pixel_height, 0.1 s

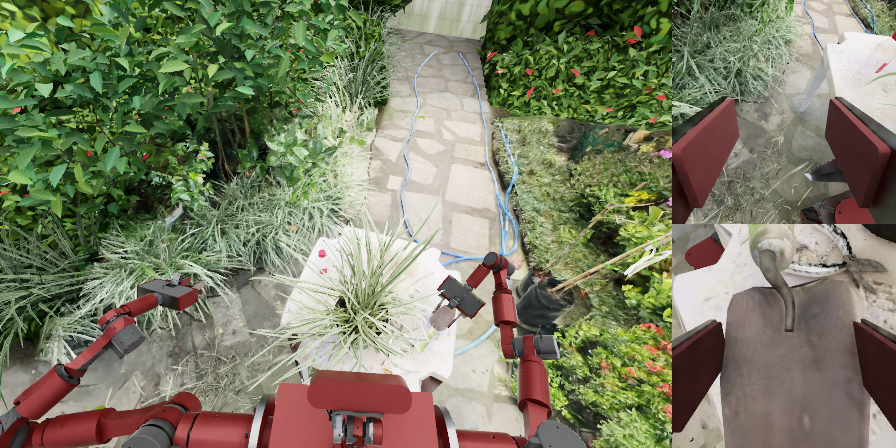R 411 1204 539, -55 69 -47, -65 -1 76, 67. L -472 968 556, 32 62 72, 94 -13 -31, 49. Camera 1285, 0 77 64, 100 0 0

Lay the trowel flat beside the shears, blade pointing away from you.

R442326063499473499459 L200280349487505510501
